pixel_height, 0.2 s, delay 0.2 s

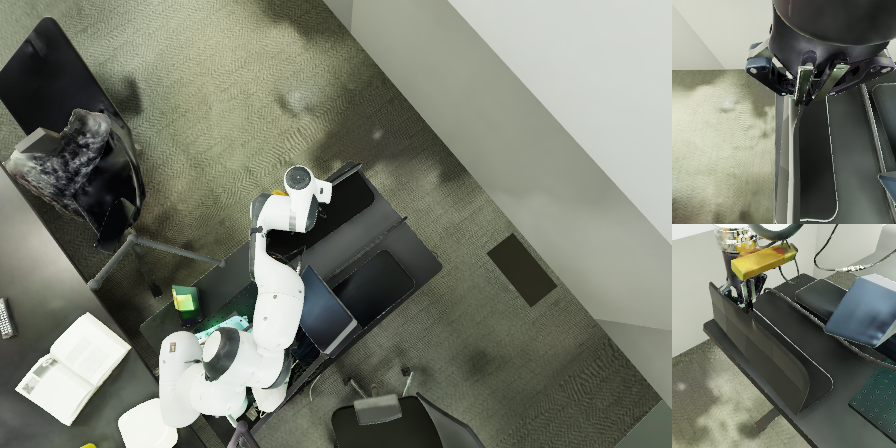R -96 1243 250, -1 100 1, 61 1 -79, 9. Camera 1442, 1 99 13, 100 -1 0

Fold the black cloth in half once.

R320223155500498500491
